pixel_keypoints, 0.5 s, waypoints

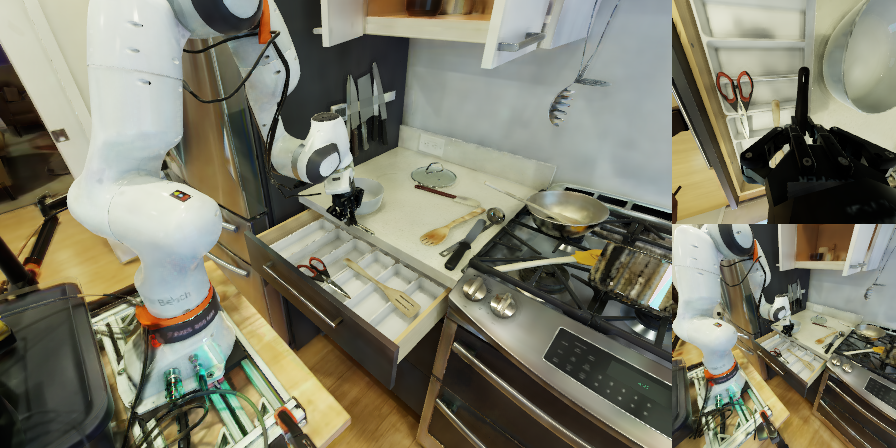R 43 -13 1020, 19 71 68, 73 -56 38, 21. Camera 627, -3 -82 -58

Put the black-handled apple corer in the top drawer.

R477457580483501579487495571
